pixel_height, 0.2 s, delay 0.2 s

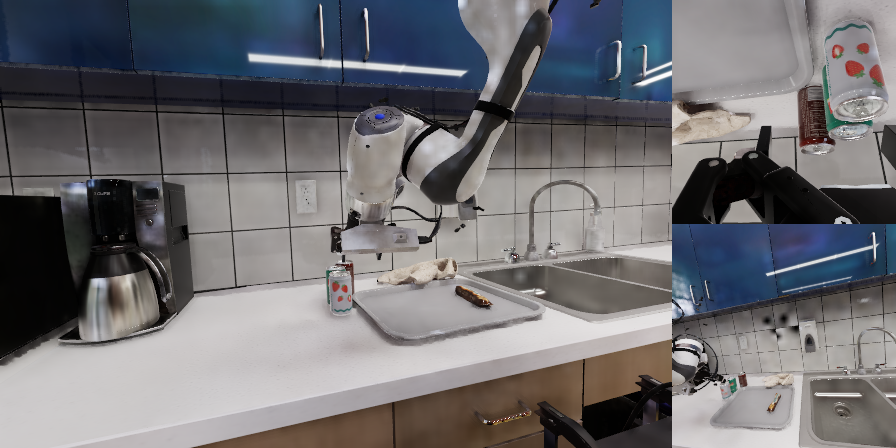R 53 130 634, -4 73 68, -100 1 -7, 80. Camera 282, 0 7 100, 100 4 0

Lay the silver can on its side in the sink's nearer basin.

R344263142511501501501
